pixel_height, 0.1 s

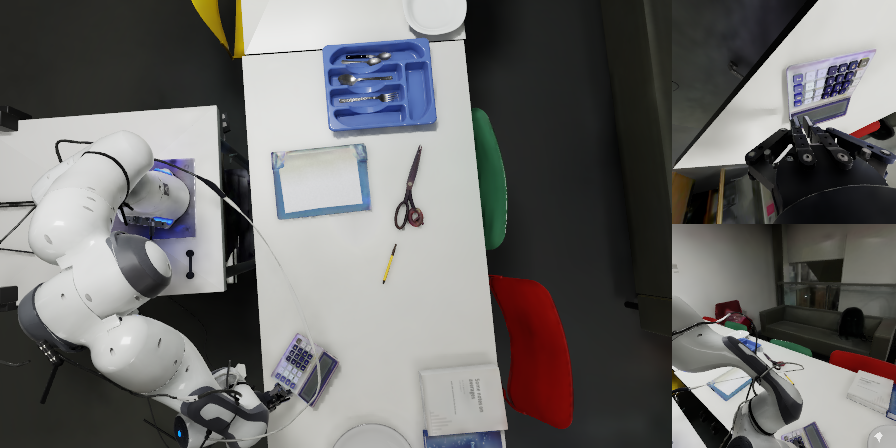R -138 1065 -440, 57 81 -11, 55 -28 79, 12. Camera 1136, 1 100 6, 100 -1 0

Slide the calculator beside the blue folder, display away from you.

R285396078507527508528
